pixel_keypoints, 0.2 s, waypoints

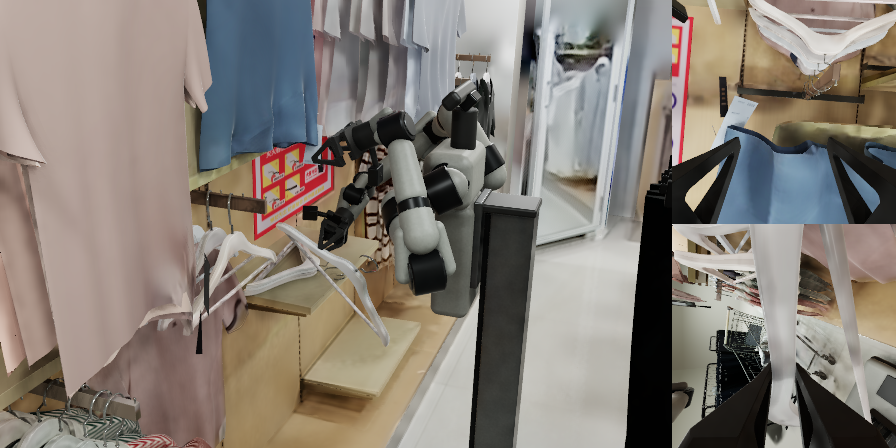R -38 66 1947, -48 68 -55, -4 61 79, 23. L -24 -160 1627, -82 28 50, -38 39 -84, 89. Camera 929, 0 -94 -34

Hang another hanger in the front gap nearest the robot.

R511505486484538489484547479 L534366500480404502497383498
